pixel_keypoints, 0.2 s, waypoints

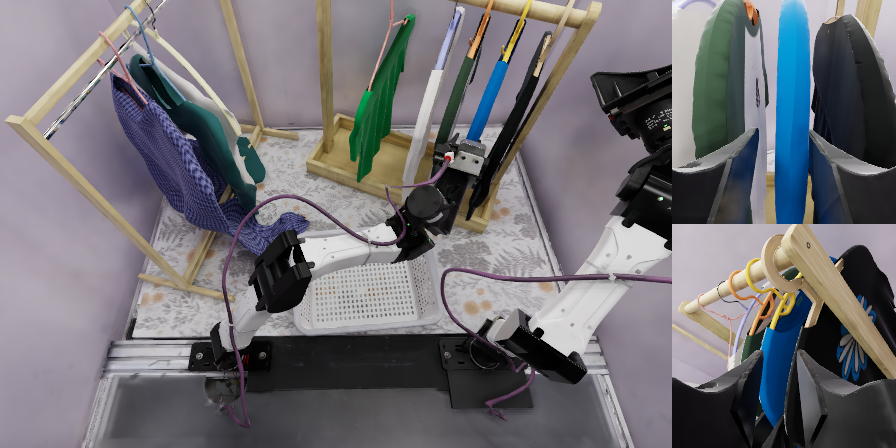R 414 -216 564, -1 -89 45, 77 28 57, 29. L 259 -164 733, 36 -93 9, 91 33 -25, 40. Camera 943, -2 -52 -86

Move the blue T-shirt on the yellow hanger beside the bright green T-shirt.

R799382499763275497776301502 L614452507649378511623364507
